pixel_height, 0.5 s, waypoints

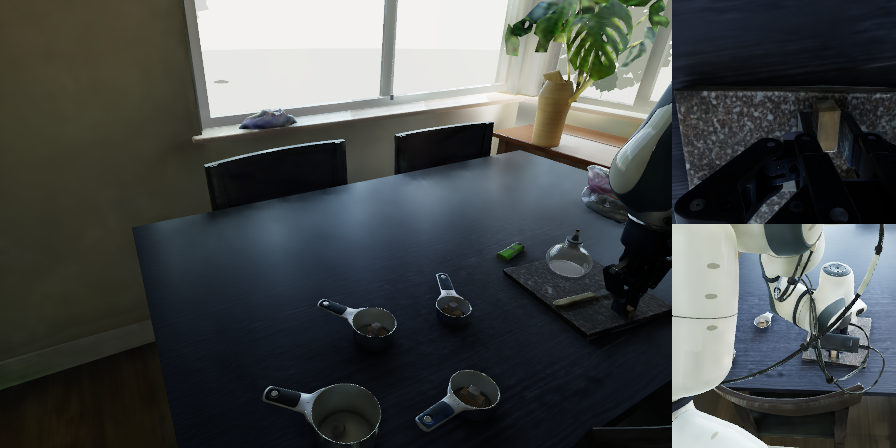R 502 453 585, 0 100 -1, -94 -1 -34, 23. Camera 483, 0 45 89, 100 0 0

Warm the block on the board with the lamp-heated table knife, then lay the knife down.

R624305030501500500509
